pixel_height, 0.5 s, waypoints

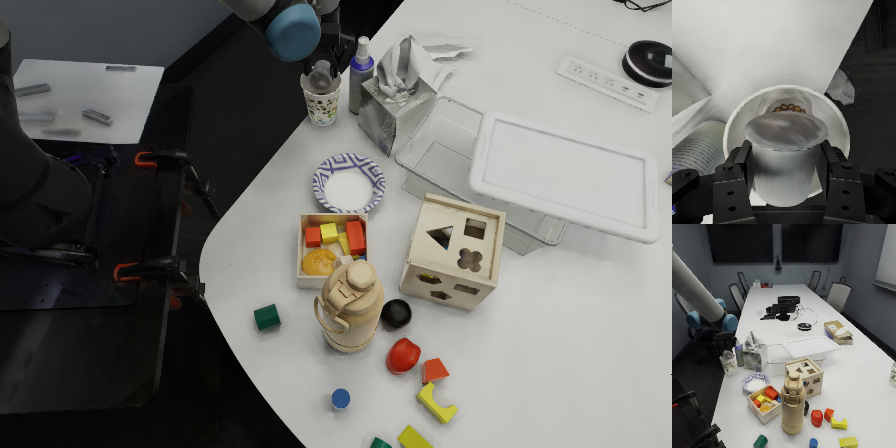R -33 650 681, 0 100 0, -99 0 10, 38. Camera 791, 0 89 45, 100 0 0

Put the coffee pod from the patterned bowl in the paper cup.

R320069147508500499540
